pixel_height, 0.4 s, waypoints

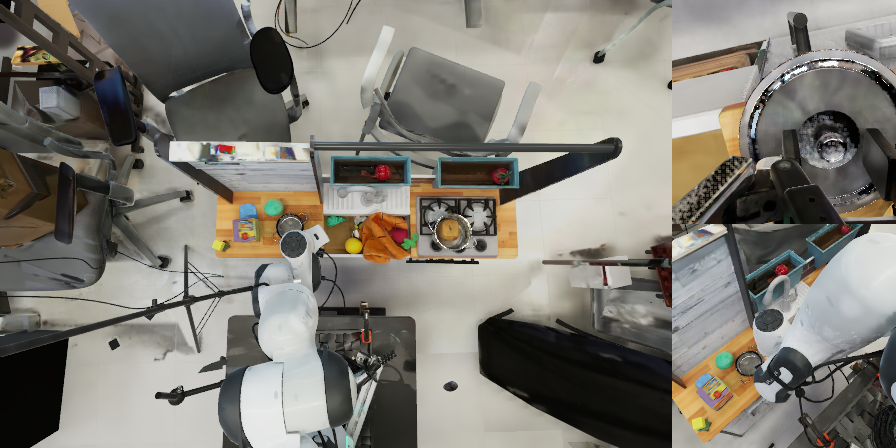R -107 1176 28, 1 100 -2, -98 1 21, 40. Camera 1308, 0 99 10, 100 0 0

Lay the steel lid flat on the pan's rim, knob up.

R306250132502501500460
